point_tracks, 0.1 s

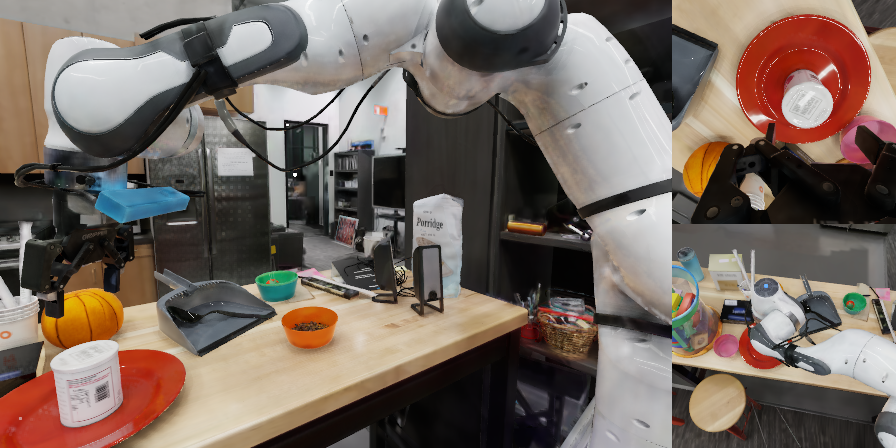R -352 112 467, -14 98 17, -13 15 -98, 88. Camera 344, -1 -99 -15
0: (87.8, 220.4, 0.447)
1: (115.9, 290.7, 0.519)
2: (48.5, 320.3, 0.414)

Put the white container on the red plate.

0: (94.8, 220.2, 0.444)
1: (123.0, 290.9, 0.517)
2: (58.3, 321.1, 0.411)
